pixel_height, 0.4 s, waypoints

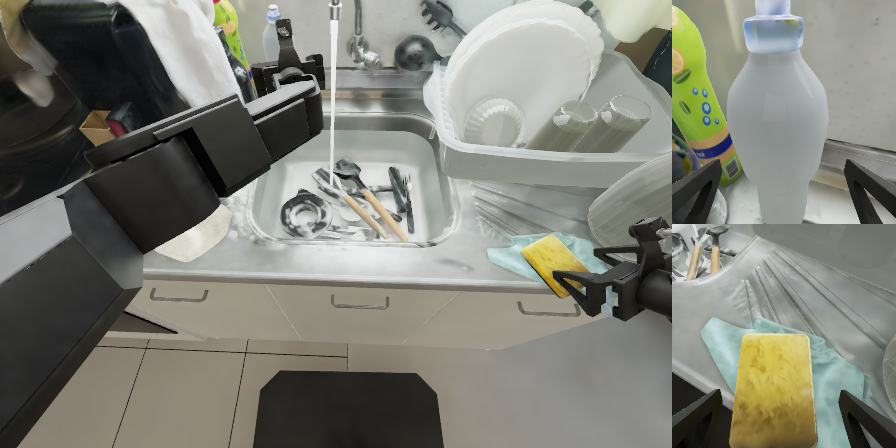R 402 469 191, -30 68 66, 90 -1 43, 90. L -115 383 620, -27 21 94, 96 2 27, 96. Base. Camera 649, -1 86 50, 100 1 0

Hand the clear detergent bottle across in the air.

R598256220500499500501 L281058267500498500501 B500500500
